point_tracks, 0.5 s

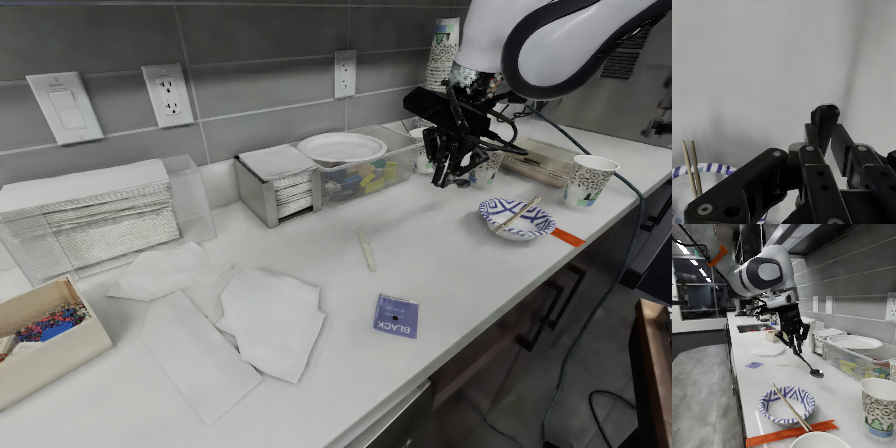R 211 -89 646, -6 72 69, -62 -57 54, 17. Camera 405, 0 -84 -55
0: (461.7, 122.7, 0.564)
1: (449.4, 183.9, 0.636)
2: (434.6, 174.8, 0.656)

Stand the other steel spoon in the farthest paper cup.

0: (489.4, 79.4, 0.599)
1: (452.8, 138.9, 0.657)
2: (446.5, 133.8, 0.669)
